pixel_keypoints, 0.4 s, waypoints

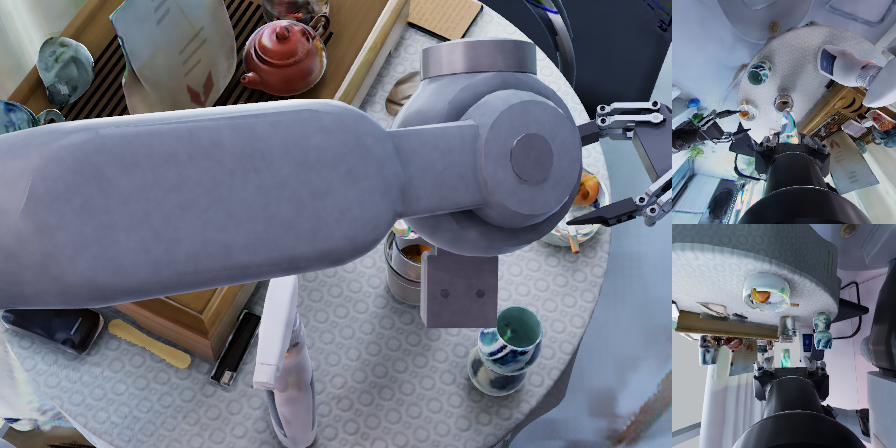R 204 -34 814, -94 32 7, 26 85 -46, 73. L 67 -41 739, -2 -4 100, -100 2 -2, 41. Camera 841, 1 -47 -88

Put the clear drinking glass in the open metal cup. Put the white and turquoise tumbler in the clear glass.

R854374498710374500750507497 L615426498583430499607430498
